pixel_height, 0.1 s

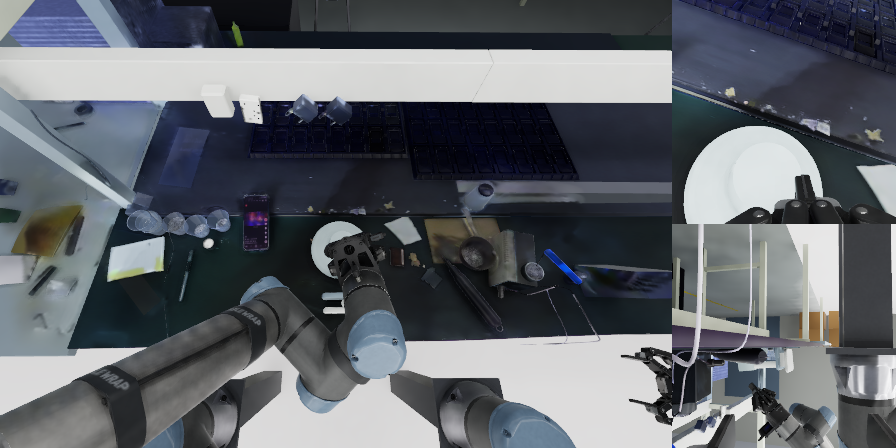R 673 698 -62, -96 19 22, -22 1 -97, 88. L 47 595 219, -3 70 72, 94 -22 26, 0. Camera 746, 1 91 42, 100 -1 0

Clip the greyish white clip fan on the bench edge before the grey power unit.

R627378048500500500500 L353245151498498499499
